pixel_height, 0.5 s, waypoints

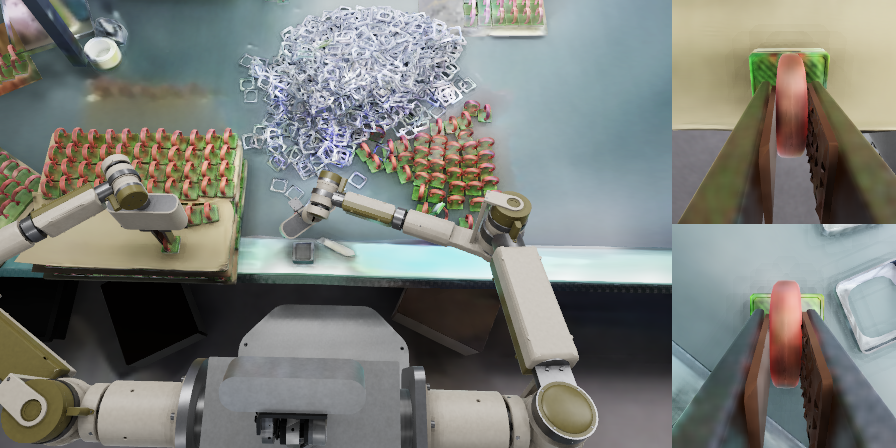R -97 1268 445, -20 94 28, 80 -1 61, 11. L -409 1120 344, 0 99 -17, 100 -1 -2, 11. Camera 1313, 0 95 32, 100 0 0

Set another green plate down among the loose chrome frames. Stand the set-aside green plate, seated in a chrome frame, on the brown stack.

R300220044500500500489 L162243168500500500489
